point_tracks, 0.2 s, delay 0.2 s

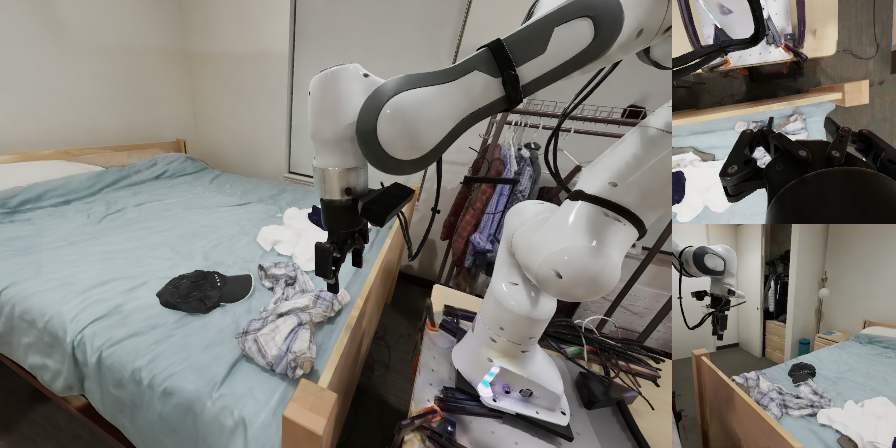R 20 105 486, 6 92 38, -52 35 -78, 88. Camera 587, 10 -91 -41
0: (343.4, 220.6, 0.440)
1: (359.2, 265.5, 0.528)
2: (331.2, 295.2, 0.444)

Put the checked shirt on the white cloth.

0: (317.3, 217.0, 0.500)
1: (334.1, 258.1, 0.588)
2: (303.2, 281.9, 0.506)
